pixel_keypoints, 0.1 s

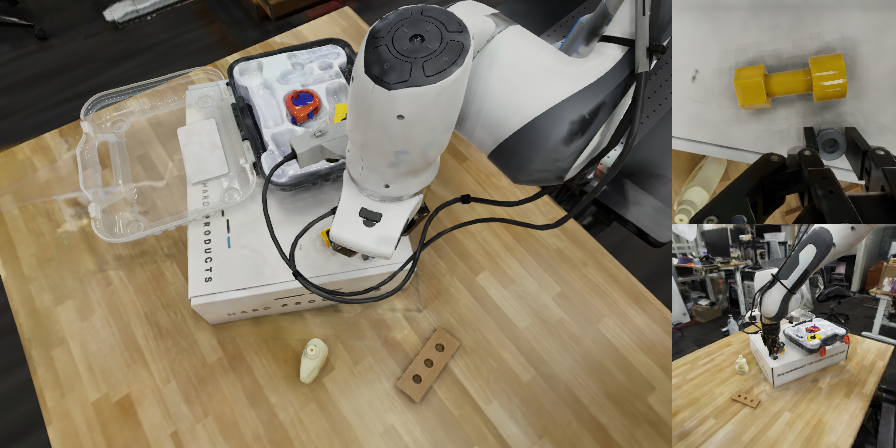R 54 34 571, 1 45 89, 92 -35 17, 23. Camera 650, 0 -45 -89

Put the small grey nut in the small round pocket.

R546461460532530471545523465
